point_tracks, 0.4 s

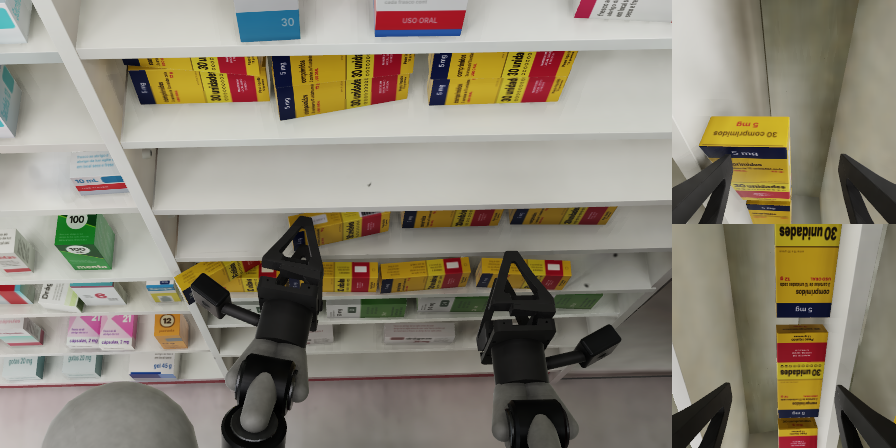R 196 57 958, -2 -87 49, 0 49 87, 67. L -37 19 974, 18 -86 48, 2 -48 -88, 67. Camera 810, 0 -40 -92
0: (520.9, 374.7, 0.899)
1: (514.0, 256.9, 0.920)
2: (500.5, 290.0, 0.996)
10: (281.9, 335.3, 0.916)
11: (303.8, 222.0, 0.935)
12: (304.6, 257.0, 1.012)

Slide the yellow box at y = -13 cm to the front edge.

0: (519.6, 377.2, 0.902)
1: (512.7, 259.5, 0.922)
2: (499.4, 292.7, 0.999)
10: (280.1, 328.2, 0.920)
11: (301.0, 215.3, 0.939)
12: (302.5, 251.4, 1.016)
